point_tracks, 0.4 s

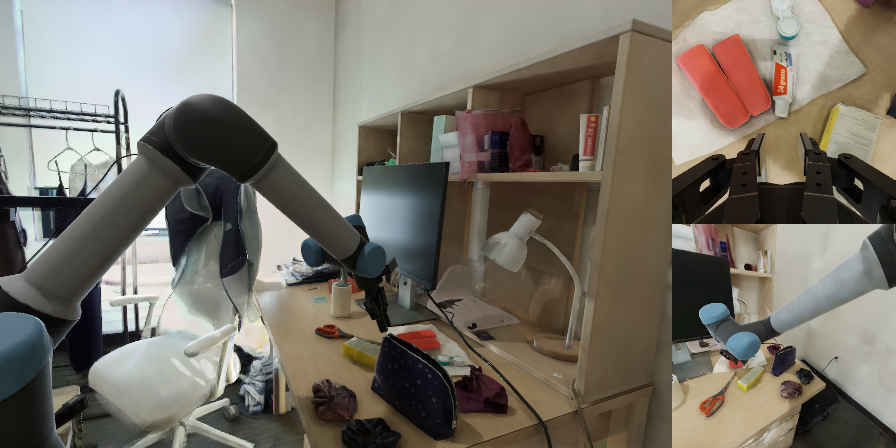R 129 266 885, 33 94 -1, -35 11 -93, 30. Camera 451, 2 -99 -13
0: (369.2, 280.5, 0.886)
1: (385.8, 318.9, 0.908)
2: (381.7, 326.2, 0.862)

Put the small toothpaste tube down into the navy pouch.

0: (369.9, 282.3, 0.884)
1: (387.1, 320.7, 0.906)
2: (383.2, 328.1, 0.858)
